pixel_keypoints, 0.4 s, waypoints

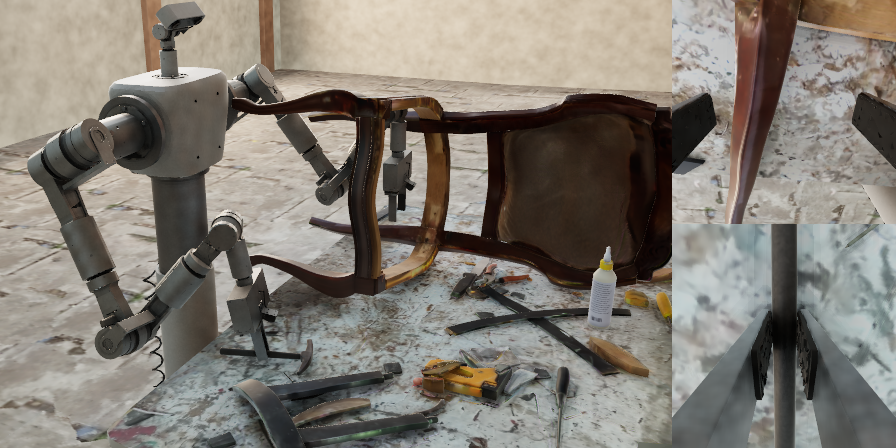R -166 291 1677, 20 93 31, -12 34 -93, 15. L 185 -37 2231, 2 94 35, -34 33 -88, 94. Camera 874, 0 -94 -34

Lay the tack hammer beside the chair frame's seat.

R419607493432674490431680499 L561425500556491500566473500
